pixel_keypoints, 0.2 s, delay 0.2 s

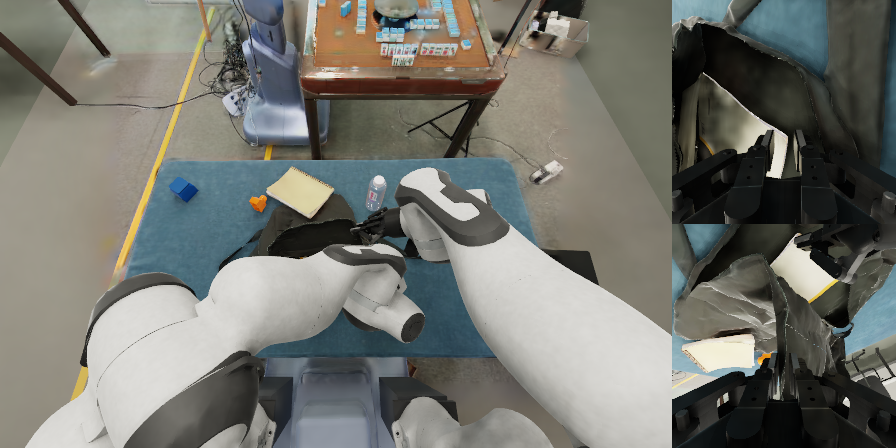R 62 14 740, -72 14 68, -44 67 -60, 10. L 47 157 855, -35 -18 92, 43 84 33, 19. Camera 890, -1 -39 -92

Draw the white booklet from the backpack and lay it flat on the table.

R560498500523504496521511504 L531595513516579511511566511
